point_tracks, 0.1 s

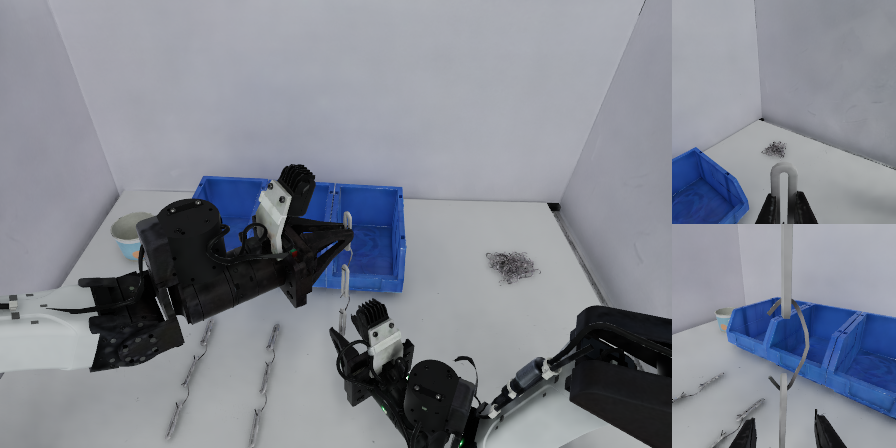R 16 158 662, -54 -53 65, 84 -35 41, 36. L 4 13 541, 84 -33 44, 55 55 -63, 12. Camera 706, 2 -76 -65
0: (398.9, 394.8, 0.584)
1: (331.0, 340.1, 0.651)
2: (362.5, 322.8, 0.674)
10: (246.9, 272.3, 0.488)
11: (346.8, 242.6, 0.531)
12: (331.9, 227.3, 0.552)

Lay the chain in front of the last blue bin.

0: (398.9, 394.8, 0.584)
1: (331.8, 339.6, 0.651)
2: (361.6, 323.3, 0.673)
10: (246.9, 272.4, 0.489)
11: (346.0, 241.8, 0.532)
12: (332.6, 228.1, 0.551)
